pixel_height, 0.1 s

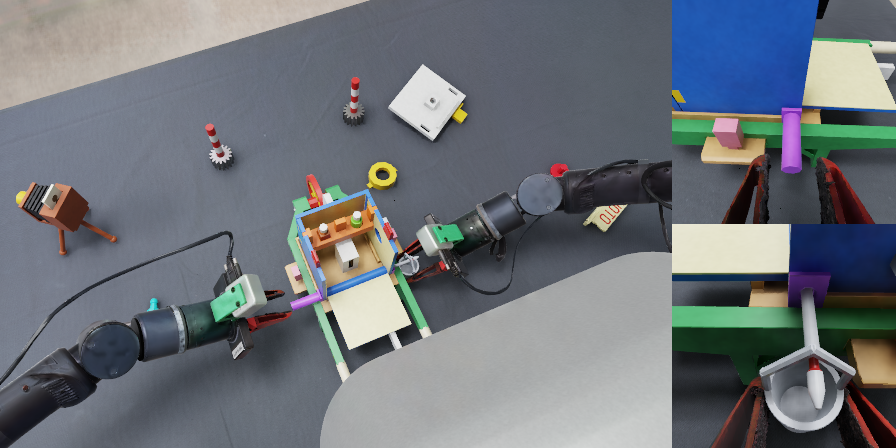R 122 747 254, -80 51 -32, -37 -1 93, 30. L -82 679 172, 81 48 33, 37 0 -93, 24. Camera 783, 0 91 41, 100 0 0

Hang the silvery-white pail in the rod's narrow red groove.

R411267037500500501470 L279306104500500500501
